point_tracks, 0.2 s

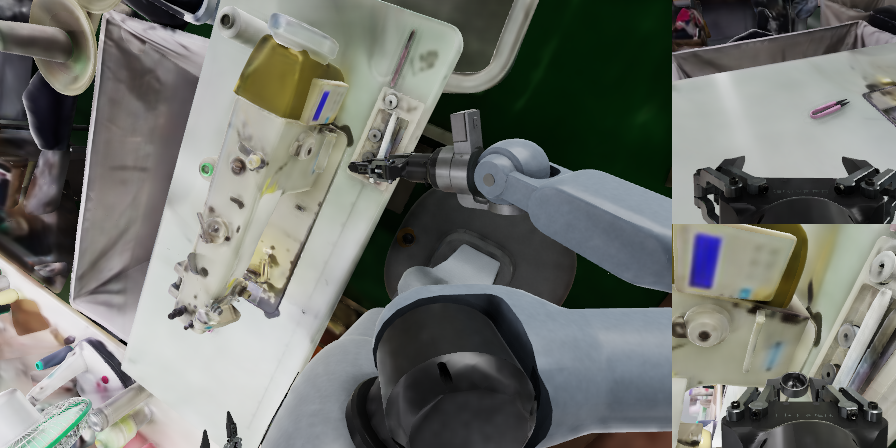R 43 -116 735, -73 -13 67, 68 -32 66, 31. L -293 479 902, -30 -71 63, 67 -63 -39, 103. Camera 743, -36 18 -91
0: (409.7, 167.6, 0.654)
1: (349.5, 168.5, 0.718)
2: (365.8, 163.1, 0.751)
10: (221.6, 476.2, 0.826)
11: (230.3, 409.0, 0.878)
12: (203.0, 430.6, 0.926)

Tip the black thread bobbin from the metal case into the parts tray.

0: (409.6, 168.2, 0.653)
1: (352.3, 173.0, 0.725)
2: (362.5, 160.1, 0.743)
